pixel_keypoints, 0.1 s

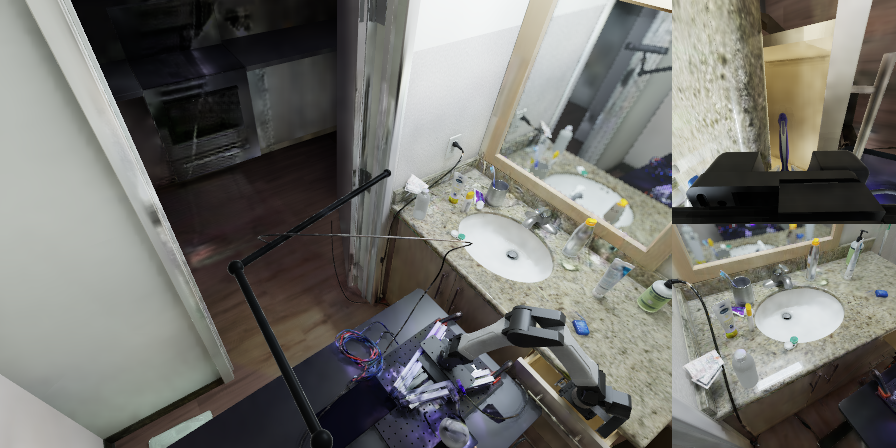R 748 533 1188, 39 45 80, -76 65 0, 16. Camera 1185, 0 -70 -72

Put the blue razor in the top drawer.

R729737512728736512717749512
